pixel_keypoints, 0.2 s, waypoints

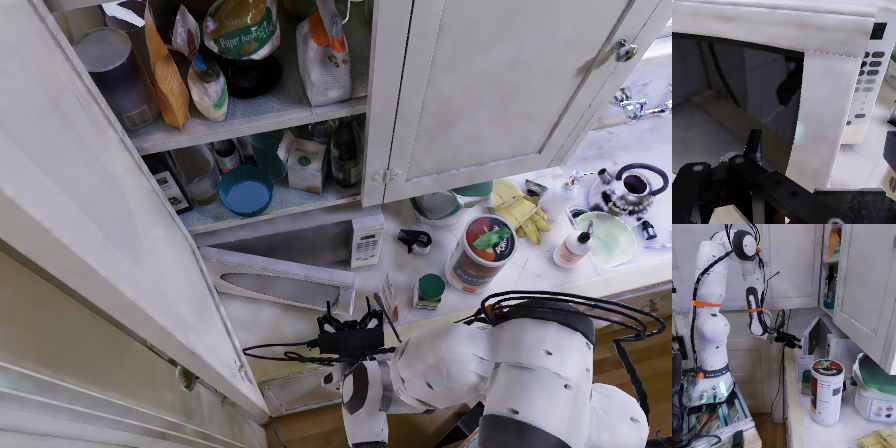R 27 183 1190, -11 -69 72, 99 -11 5, 84. Camera 1314, 0 -45 -89

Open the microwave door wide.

R528666496494612491533595497
